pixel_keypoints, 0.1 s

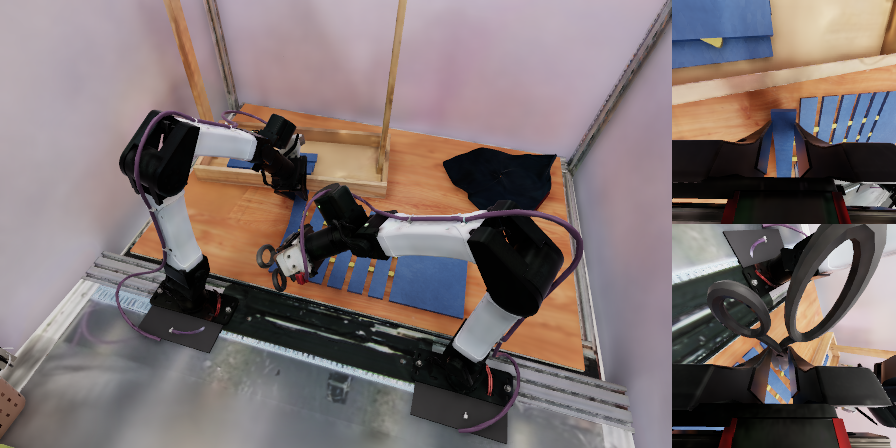R -113 68 828, -87 35 34, -43 -89 -18, 26. L -100 -79 1061, 39 25 89, 92 0 -40, 35. Camera 810, 0 -64 -77

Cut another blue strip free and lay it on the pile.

R497518504450552501447540506 L441434500470457503457458497
